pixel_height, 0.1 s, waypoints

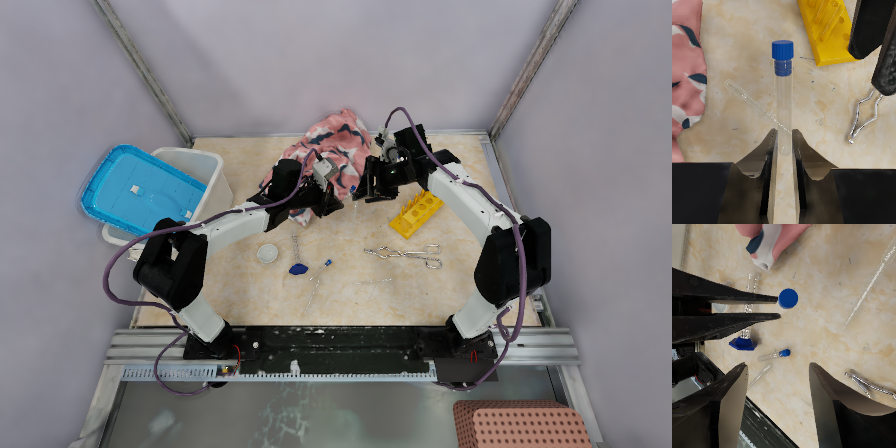R 51 675 458, -68 68 29, 74 62 27, 44. L -15 723 470, 83 40 39, 49 -20 -85, 10. Camera 859, -3 87 48, 100 3 0

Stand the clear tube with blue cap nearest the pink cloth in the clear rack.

R354192178498499506499 L340201148502500499490
